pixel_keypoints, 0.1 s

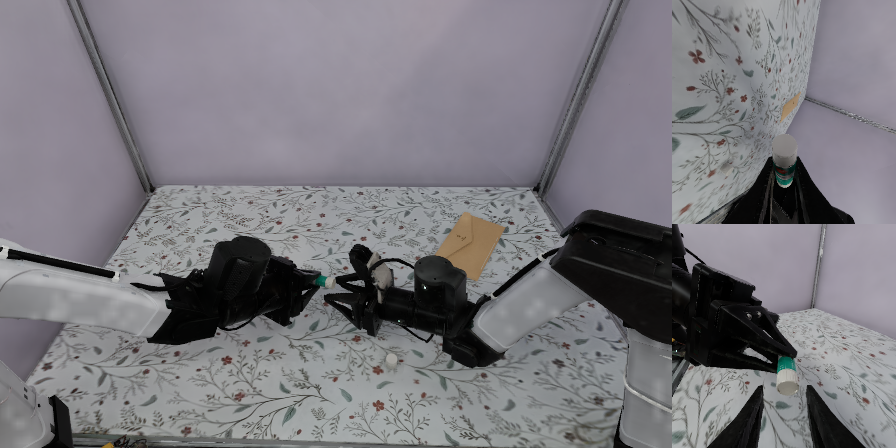R 2 116 668, -90 -16 42, 42 -58 69, 42. L -41 100 674, 65 -8 76, 10 -98 -19, 18. Camera 646, -2 -76 -65

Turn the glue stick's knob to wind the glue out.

R567623496496626516506570475 L423609502477578505476594499
